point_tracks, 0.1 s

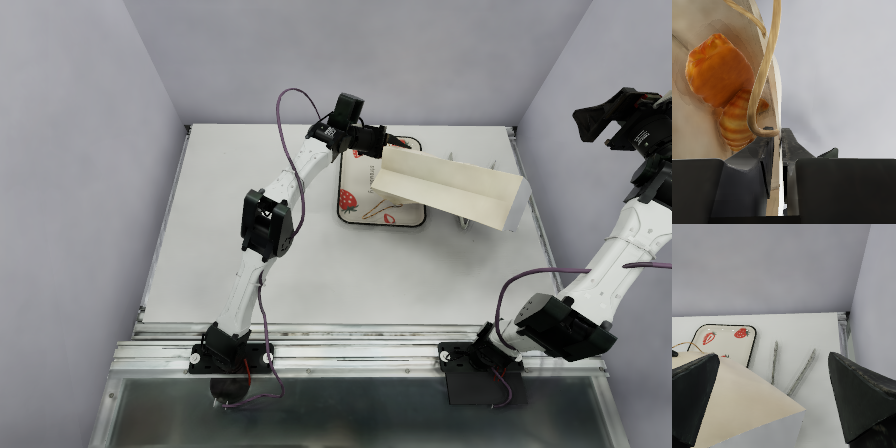R 489 -203 679, -11 -79 60, 98 0 17, 87. L 176 -192 946, 87 6 49, 21 -94 -26, 3. Camera 963, 1 -50 -87
0: (641.5, 158.4, 0.607)
1: (576.6, 112.2, 0.670)
2: (626.8, 115.2, 0.688)
10: (365.8, 140.9, 0.886)
11: (405.9, 144.2, 0.942)
12: (403.5, 153.3, 0.949)

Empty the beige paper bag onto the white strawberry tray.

0: (641.5, 158.4, 0.606)
1: (576.6, 112.2, 0.670)
2: (626.8, 115.2, 0.688)
10: (361.7, 141.6, 0.906)
11: (402.6, 147.3, 0.956)
12: (400.8, 155.0, 0.960)
